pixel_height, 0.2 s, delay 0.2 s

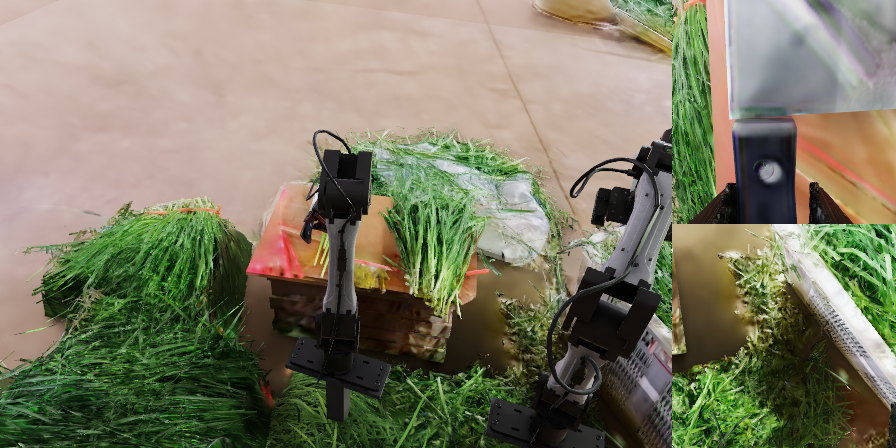R 538 661 751, 19 87 45, 93 -1 -37, 94. L -66 931 1083, -65 67 37, 67 73 -15, 29. Camera 976, 0 65 76, 100 0 0

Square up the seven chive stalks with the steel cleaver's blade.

R627228315 L311221046502499498471
